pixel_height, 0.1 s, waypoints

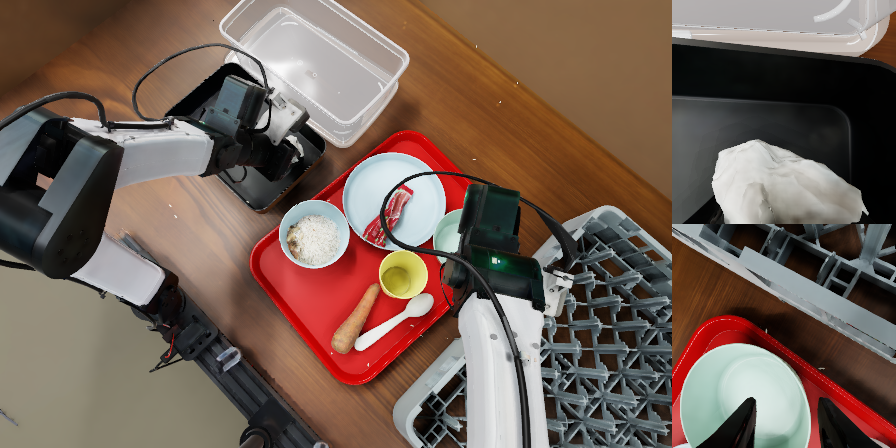R 243 651 108, 45 88 14, -26 28 -93, 31. L -76 750 346, 49 82 28, 72 -20 -67, 39. Camera 772, 1 96 27, 100 -1 0

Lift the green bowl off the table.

R473277086493496506499 L291155023500500500498
